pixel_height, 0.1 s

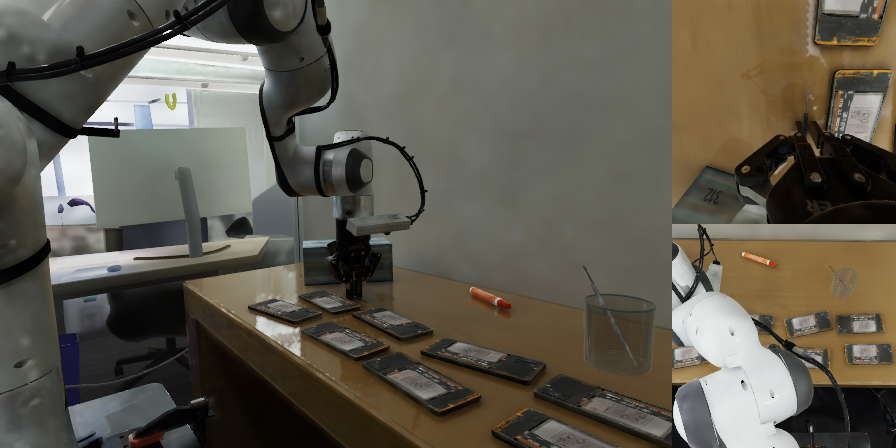R 30 258 951, -2 100 2, -87 0 -50, 18. Camera 272, 0 11 99, 100 4 0

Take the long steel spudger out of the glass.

R354291018500500500501
